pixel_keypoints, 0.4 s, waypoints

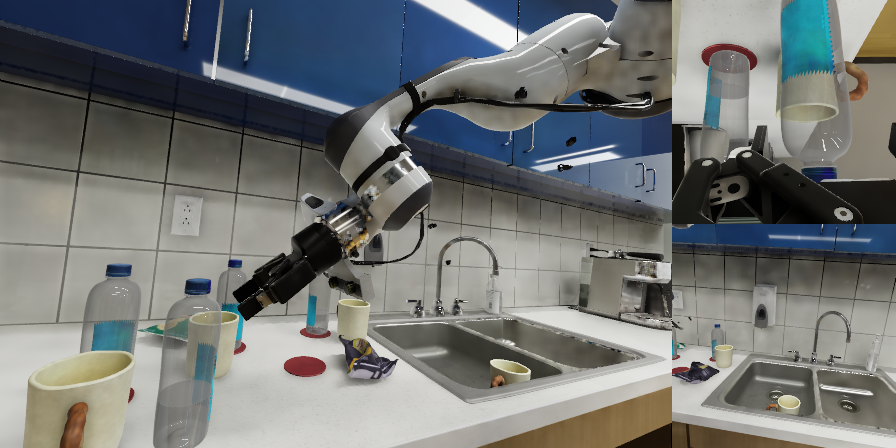R -140 116 383, -76 53 -36, 41 -2 -91, 87. Camera 271, 8 -99 6

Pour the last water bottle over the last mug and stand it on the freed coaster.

R435585466362646464357684464
